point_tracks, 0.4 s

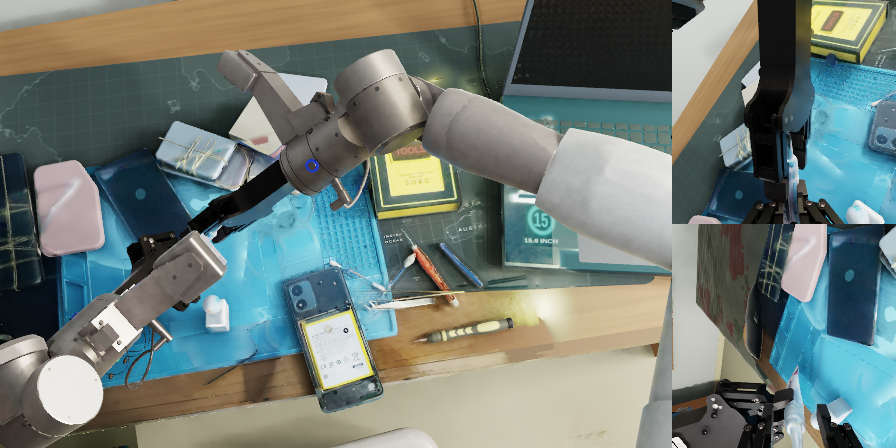R -143 11 874, -74 49 47, 50 -8 86, 40. L -160 25 879, 35 -46 81, 63 76 16, 12. Camera 969, 0 -32 -95
0: (283.0, 178.0, 0.817)
1: (188.5, 236.6, 0.848)
2: (223.4, 231.7, 0.899)
10: (130.5, 305.5, 0.781)
11: (200.9, 257.2, 0.881)
12: (182.0, 235.6, 0.876)

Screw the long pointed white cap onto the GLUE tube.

0: (296.2, 168.7, 0.808)
1: (200.1, 228.3, 0.839)
2: (234.7, 224.0, 0.891)
10: (130.4, 305.4, 0.781)
11: (197.2, 253.1, 0.880)
12: (185.3, 239.5, 0.877)
